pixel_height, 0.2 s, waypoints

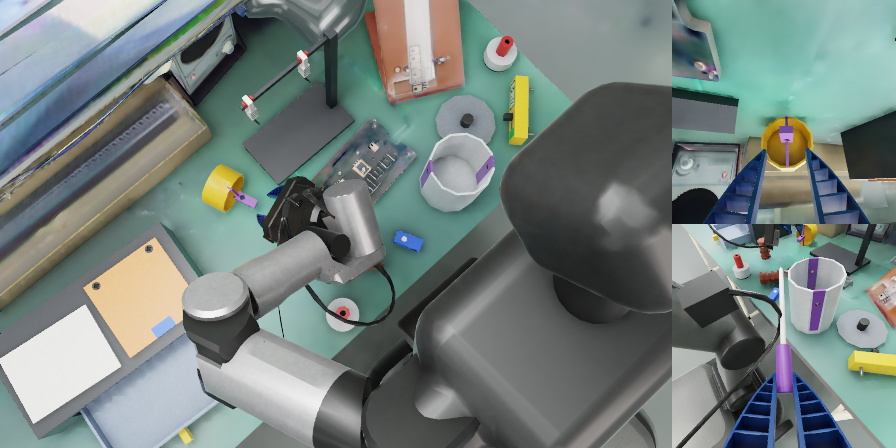R 454 1031 279, -80 58 -15, -12 8 99, 14. L -128 1119 254, -57 77 28, -44 0 -90, 37. Camera 1202, 0 98 19, 100 0 0

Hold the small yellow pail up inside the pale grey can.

R600168135507502495486 L266207080500501500501
